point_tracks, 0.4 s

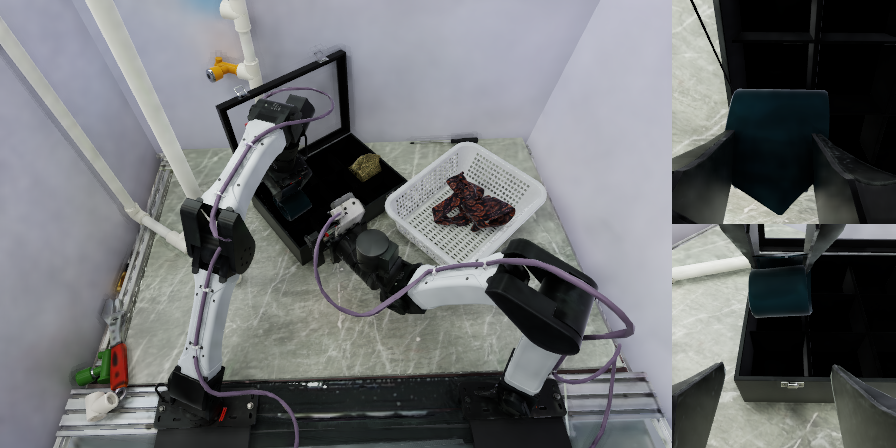R -28 11 835, -60 -59 54, 79 -51 32, 80. L -118 -80 911, -21 30 93, 79 -50 35, 52. Camera 851, -2 -57 -82
0: (358.0, 264.1, 0.769)
1: (304.7, 240.9, 0.819)
2: (341.5, 217.2, 0.851)
10: (292.0, 168.2, 0.799)
11: (299.1, 183.4, 0.923)
12: (273.9, 197.5, 0.898)

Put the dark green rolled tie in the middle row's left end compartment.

0: (358.0, 264.1, 0.769)
1: (304.5, 241.0, 0.818)
2: (341.6, 217.1, 0.851)
10: (289.2, 173.7, 0.832)
11: (292.7, 189.2, 0.952)
12: (275.8, 198.9, 0.935)
